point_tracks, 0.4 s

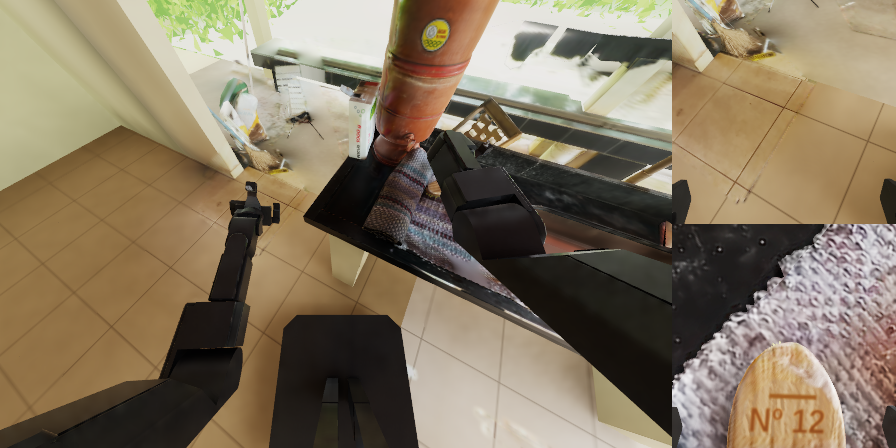R 405 -153 657, 42 32 85, 32 82 -47, 99. L -262 -66 651, -13 -46 88, 98 5 17, 99. Base. Camera 545, -1 -50 -87
0: (456.2, 159.1, 0.555)
1: (441.8, 168.7, 0.685)
2: (462.9, 192.9, 0.629)
10: (251.0, 220.1, 0.546)
11: (278.2, 206.1, 0.661)
12: (242.1, 203.8, 0.641)
base: (0.000, 0.000, 0.000)

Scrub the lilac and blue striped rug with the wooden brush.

0: (454.6, 161.9, 0.563)
1: (440.7, 170.9, 0.693)
2: (461.4, 195.0, 0.637)
10: (250.9, 220.1, 0.546)
11: (278.1, 206.2, 0.661)
12: (242.1, 203.9, 0.642)
